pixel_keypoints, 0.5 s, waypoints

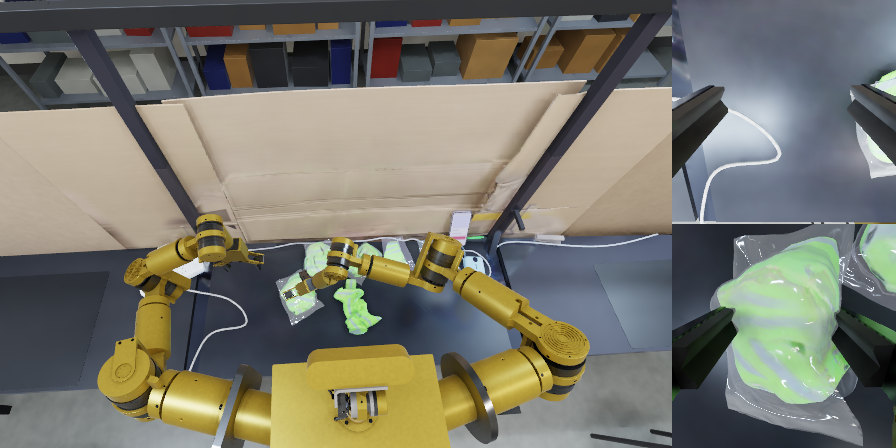R -139 242 1287, -37 30 88, 84 -29 45, 71. L -316 153 1241, 0 42 91, 100 -5 2, 91. Camera 1292, -1 -51 -86

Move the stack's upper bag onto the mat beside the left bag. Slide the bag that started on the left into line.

R473597520456608526469601511
